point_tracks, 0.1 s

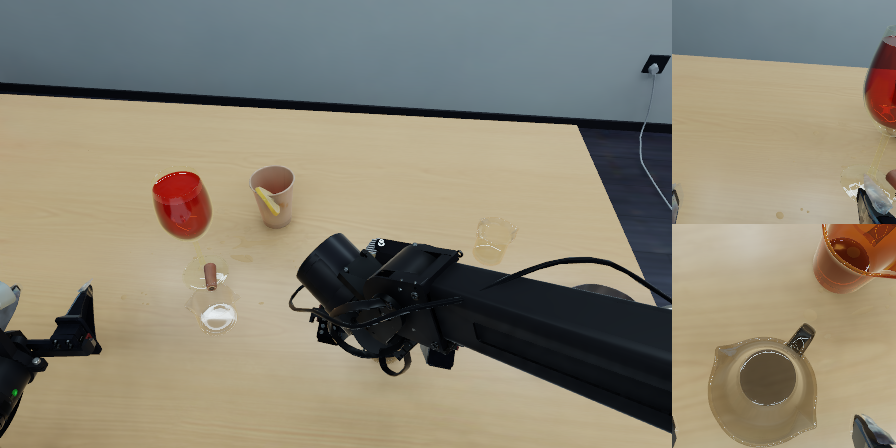R 66 137 582, 13 26 96, 97 16 -17, 88. L -343 85 546, 1 -66 75, 100 -3 -5, 88. Camera 605, 0 -68 -74
0: (384.9, 326.7, 0.467)
1: (346.3, 322.2, 0.592)
2: (429.7, 339.5, 0.573)
10: (-8.6, 388.0, 0.456)
11: (93.6, 294.0, 0.544)
12: (6.5, 296.1, 0.549)

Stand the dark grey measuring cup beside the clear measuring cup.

0: (383.2, 323.0, 0.482)
1: (347.1, 317.1, 0.607)
2: (428.0, 335.7, 0.587)
